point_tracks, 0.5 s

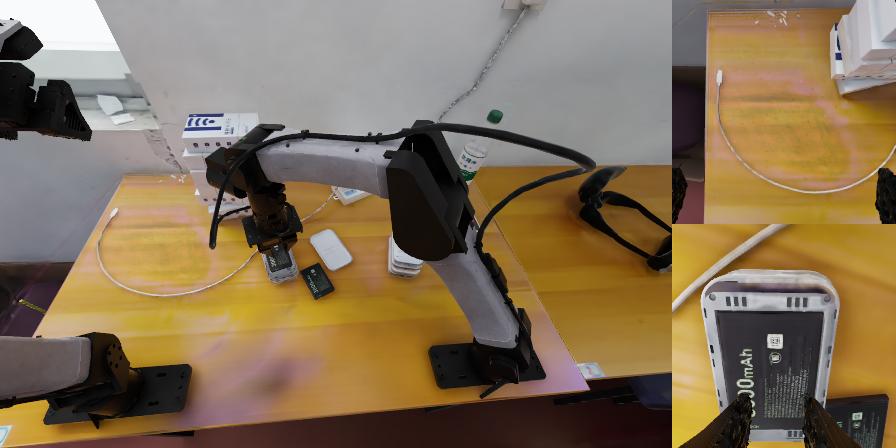R -122 55 585, -3 63 77, 92 -27 26, 28. L -392 -126 374, -9 16 98, 100 -1 9, 94. Camera 553, 6 -62 -78
0: (269.7, 212.3, 0.492)
1: (267.0, 253.7, 0.578)
2: (289.5, 246.8, 0.591)
10: (-76.8, 66.6, 0.256)
11: (91.0, 131.8, 0.379)
12: (-1.3, 129.7, 0.369)

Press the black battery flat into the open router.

0: (270.4, 217.8, 0.506)
1: (266.5, 256.7, 0.593)
2: (288.1, 250.3, 0.606)
10: (-76.9, 66.5, 0.256)
11: (90.9, 131.7, 0.379)
12: (-1.4, 129.6, 0.369)
